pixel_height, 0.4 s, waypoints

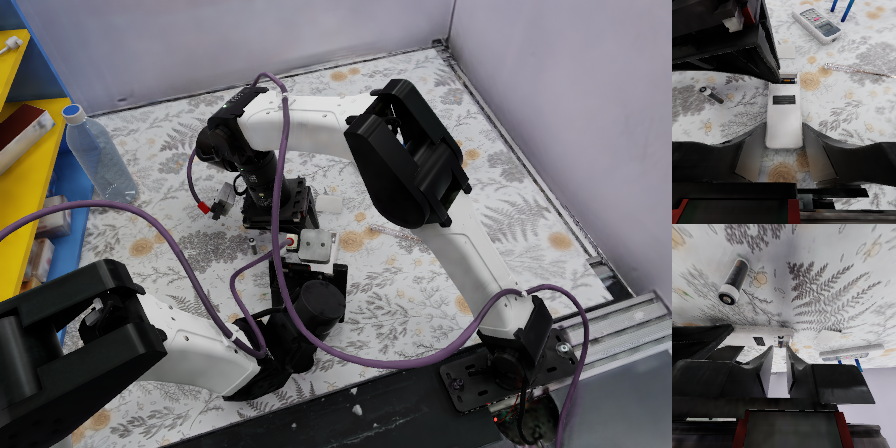R -49 661 450, 18 98 -3, 10 1 100, 20. L -37 680 367, 12 37 92, 99 -1 -12, 55. Camera 702, 0 82 57, 100 0 0

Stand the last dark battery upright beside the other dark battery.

R314236026501502497499 L315280022500500500485
